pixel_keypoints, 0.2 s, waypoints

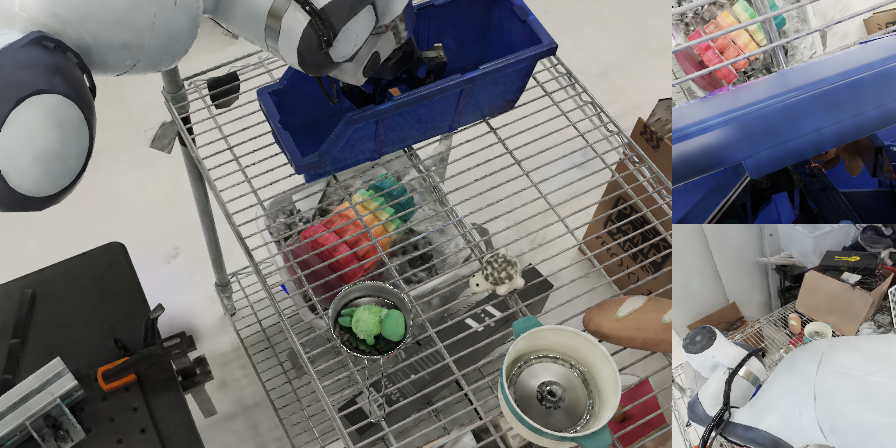R 90 -155 1126, 24 45 86, 96 -26 -13, 43. Camera 904, 0 -53 -85

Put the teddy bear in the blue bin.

R551246504533340505595315504
